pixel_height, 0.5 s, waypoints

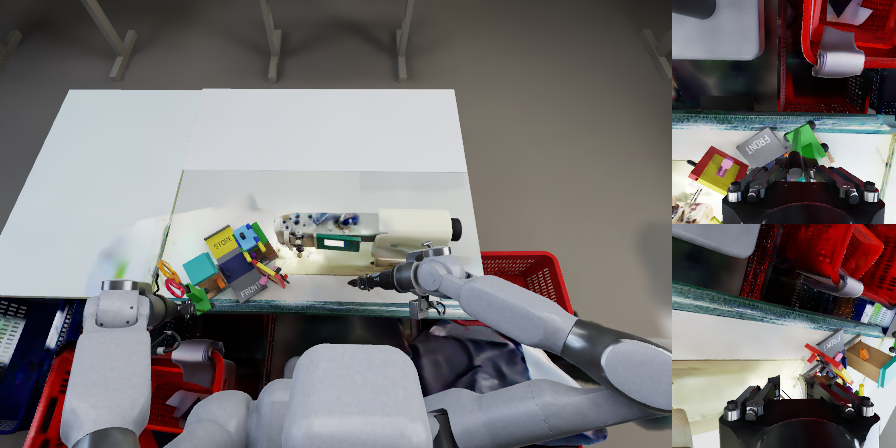R 29 963 286, -61 77 18, -78 -55 -29, 21. L -389 910 207, 1 97 25, -100 1 0, 16. Camera 1171, -2 90 44, 100 2 0

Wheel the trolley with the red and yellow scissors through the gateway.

R353283207500500500501 L229292259500491502484
